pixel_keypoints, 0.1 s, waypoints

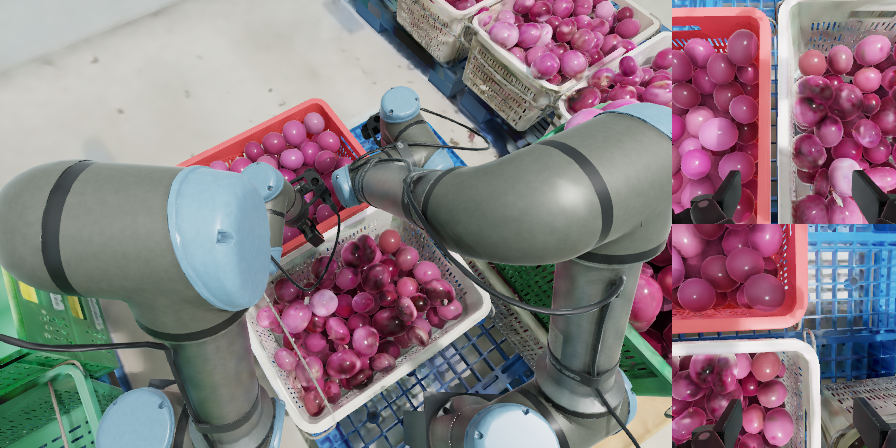R 155 -120 1078, 11 33 94, 84 -54 9, 88. L -63 0 1022, 25 24 94, 54 77 -34, 88. Camera 1396, 1 -40 -92

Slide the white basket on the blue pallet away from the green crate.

done
